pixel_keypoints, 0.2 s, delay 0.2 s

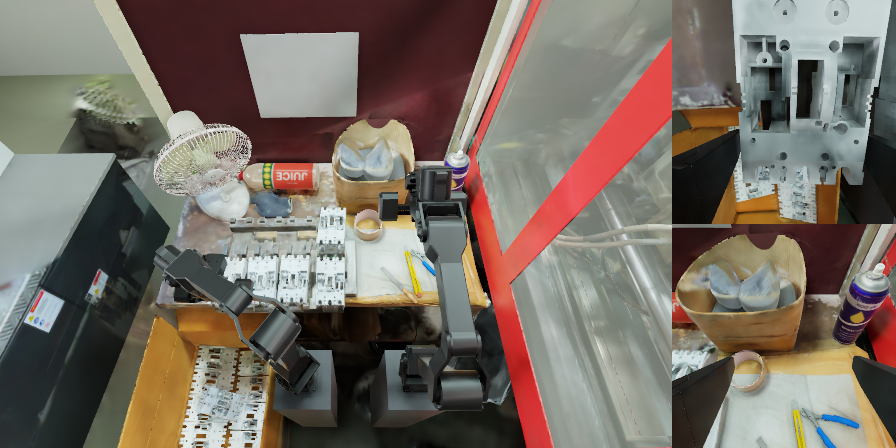R 188 -60 858, 1 -31 95, 100 -1 -1, 86. L -292 190 941, 6 38 92, 100 3 -7, 80. Camera 978, -2 -53 -85

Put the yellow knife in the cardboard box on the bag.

R590484500556463500601462500 L360584427402603435359600437
